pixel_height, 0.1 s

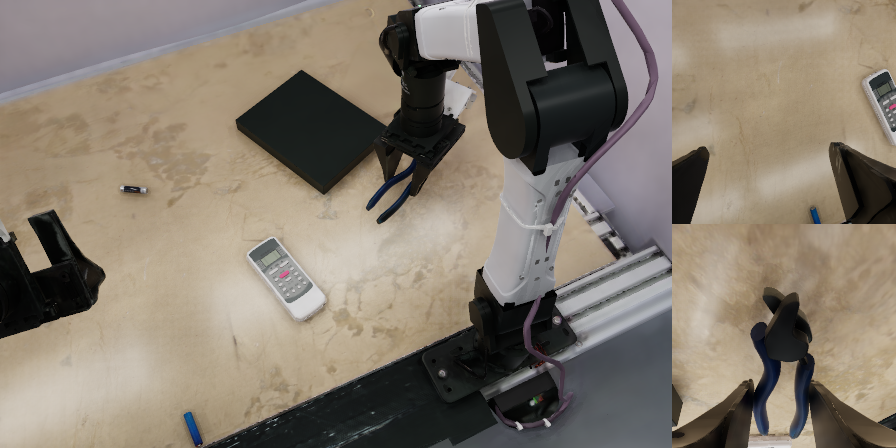R 95 690 495, 5 100 -8, 80 -9 -60, 40. L -318 548 256, -2 65 76, 96 -20 19, 95. Camera 731, -1 86 52, 100 1 0

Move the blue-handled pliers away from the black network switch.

R397177019507496505460 L051285183
